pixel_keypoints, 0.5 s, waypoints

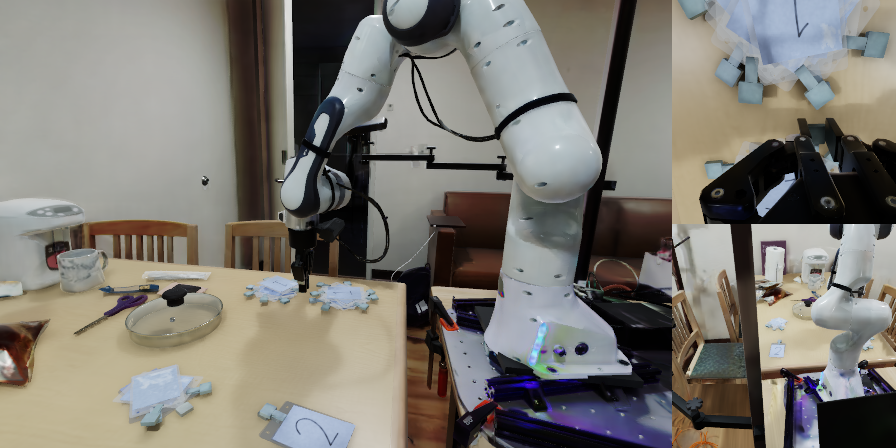R -87 169 924, 0 97 23, -19 23 -96, 20. Camera 417, 1 -97 -23

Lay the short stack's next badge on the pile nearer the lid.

R465529503467590493465594514
